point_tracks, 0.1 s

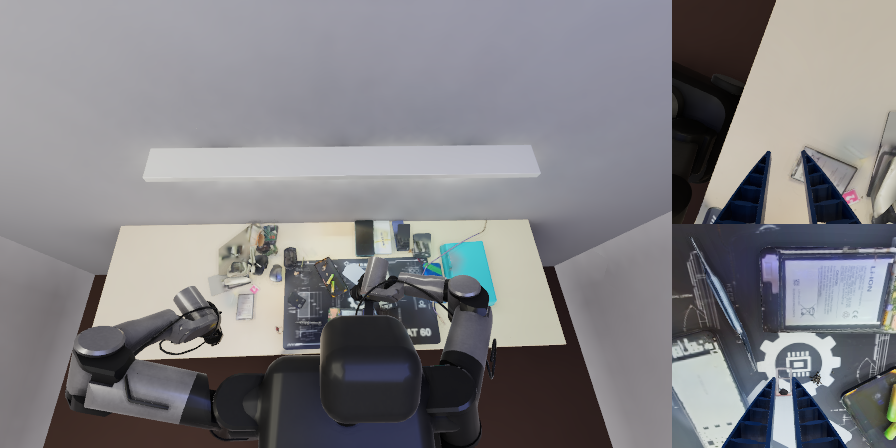R 111 281 1228, -2 42 91, -100 -3 0, 13. L -409 360 1089, -17 48 86, -45 -81 37, 26. Camera 1272, 2 -42 -91
0: (368.1, 289.5, 1.119)
1: (369.1, 297.0, 1.228)
2: (360.4, 296.7, 1.228)
10: (210.4, 321.6, 0.985)
11: (214.4, 323.1, 1.097)
12: (218.5, 335.6, 1.080)

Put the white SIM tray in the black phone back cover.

0: (364.6, 287.2, 1.124)
1: (364.3, 294.7, 1.233)
2: (359.2, 294.4, 1.234)
10: (210.4, 321.6, 0.986)
11: (214.4, 323.0, 1.097)
12: (218.6, 335.7, 1.080)
